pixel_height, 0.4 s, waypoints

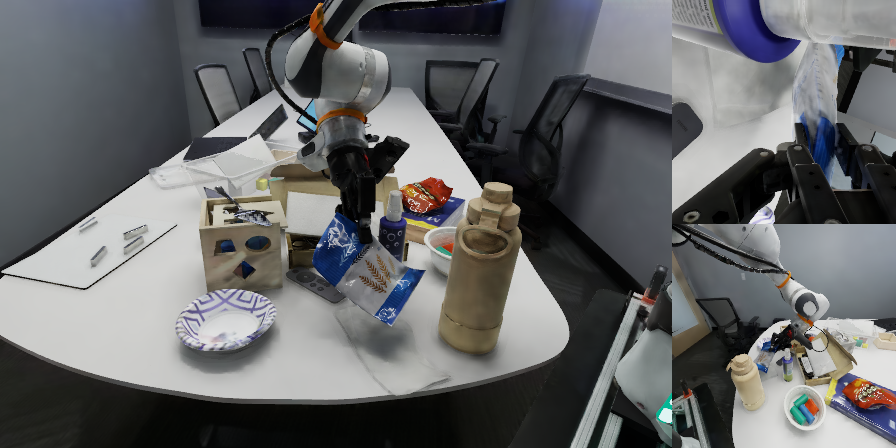R 52 309 591, 17 68 -71, 29 -73 -62, 25. Camera 448, 1 43 90, 100 -2 0

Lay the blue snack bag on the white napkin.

R363260096496471505501
